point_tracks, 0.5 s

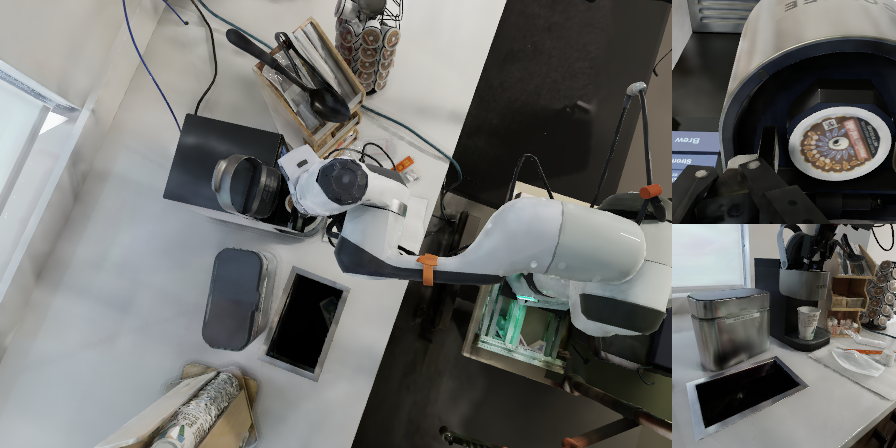R -90 -49 875, -30 3 95, -23 97 -11, 63. Camera 1163, 0 -11 -99
0: (308.8, 197.2, 0.760)
1: (300.7, 184.9, 0.879)
2: (291.8, 220.0, 0.870)

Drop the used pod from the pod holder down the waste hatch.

0: (309.5, 197.2, 0.760)
1: (299.3, 194.0, 0.876)
2: (295.0, 210.8, 0.872)
